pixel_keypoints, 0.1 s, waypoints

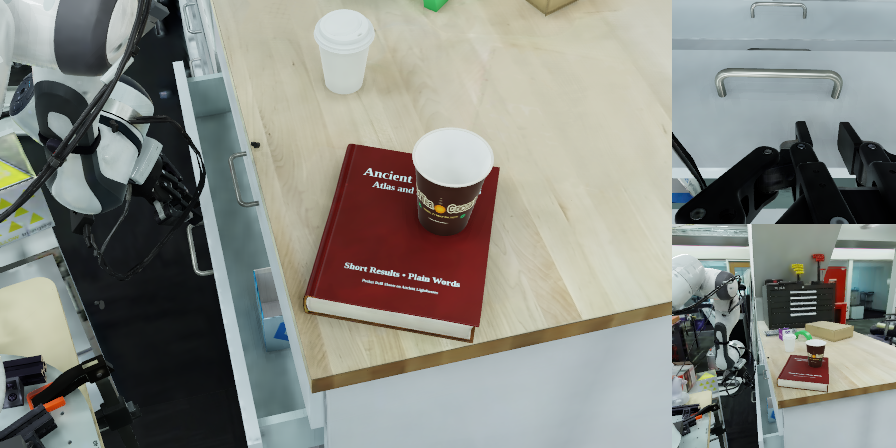R -226 -21 1399, 50 44 75, -24 -76 61, 27. Camera 871, 0 -63 -78

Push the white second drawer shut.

R337427520396487516392458513
